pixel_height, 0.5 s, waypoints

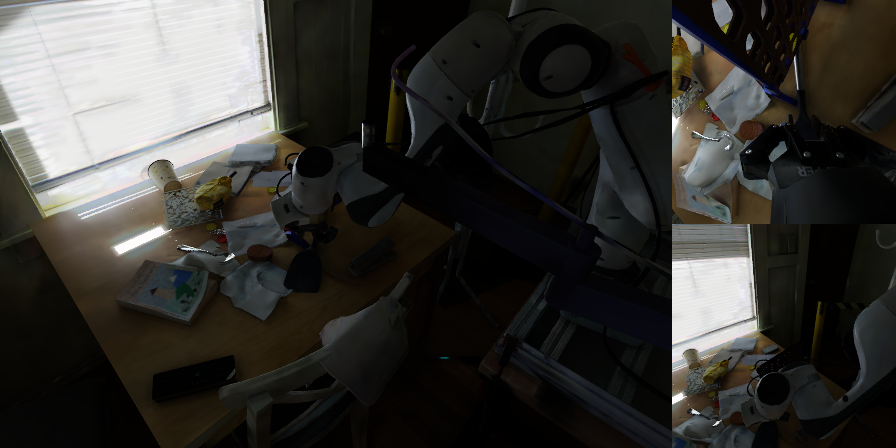R -63 704 798, -8 91 41, 93 22 -29, 38. Camera 784, 0 63 77, 100 -1 0

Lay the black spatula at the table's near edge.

R316236086498495499499
